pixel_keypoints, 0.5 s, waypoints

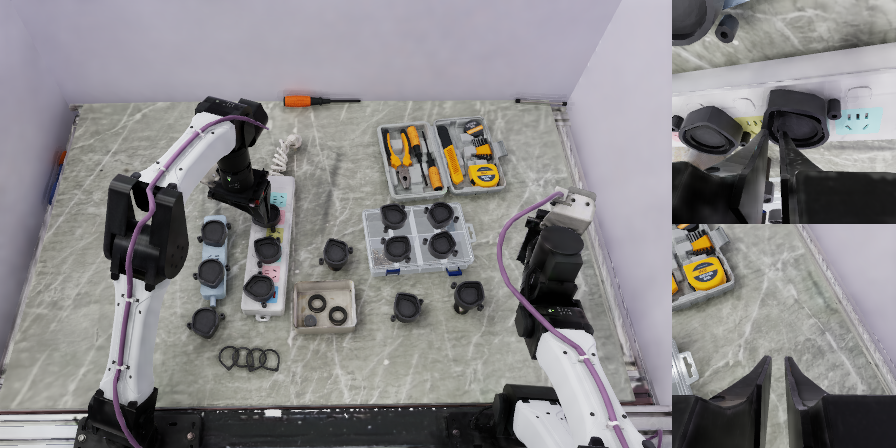R 359 12 942, 36 -61 70, 93 28 -23, 11. L -146 -18 1068, -2 58 81, 27 -78 56, 8. Camera 976, 1 -51 -86

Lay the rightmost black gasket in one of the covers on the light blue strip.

R700582499699508499714514500 L416441458427491464419511462
